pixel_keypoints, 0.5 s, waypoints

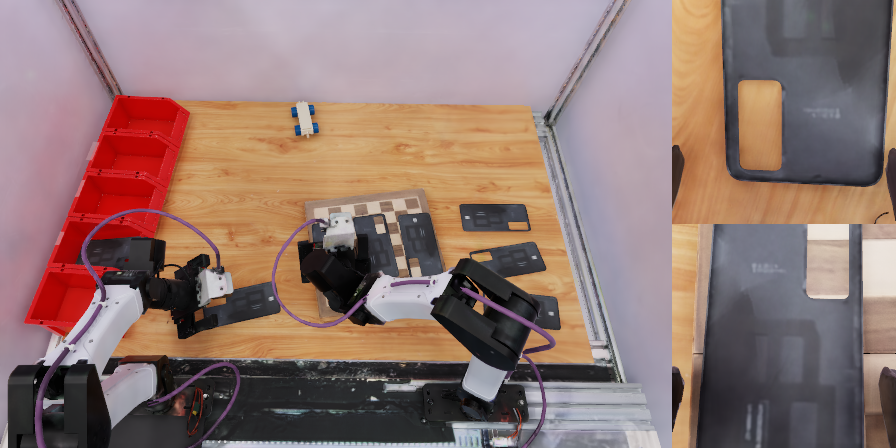R -9 71 1041, -13 -51 85, 99 -11 9, 91. L -268 168 1002, 58 19 79, 23 89 -38, 91. Camera 992, 1 -49 -87

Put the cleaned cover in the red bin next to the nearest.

R501595499469547500522540498 L325621504379667501371587505
